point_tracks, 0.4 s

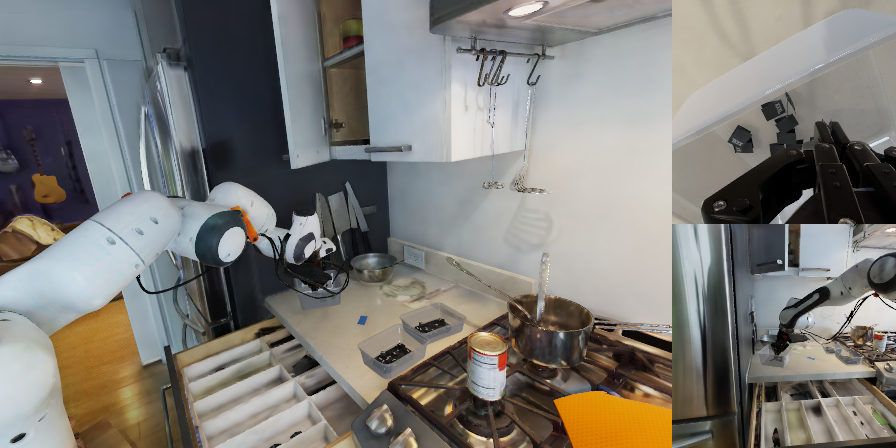R -79 247 1224, 6 83 56, -95 -12 28, 6. Camera 580, -9 -96 -25
0: (311.5, 265.9, 1.157)
1: (318.1, 290.9, 1.220)
2: (311.7, 289.7, 1.227)

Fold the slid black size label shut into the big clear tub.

0: (311.3, 265.7, 1.155)
1: (317.5, 290.7, 1.218)
2: (311.9, 289.7, 1.225)
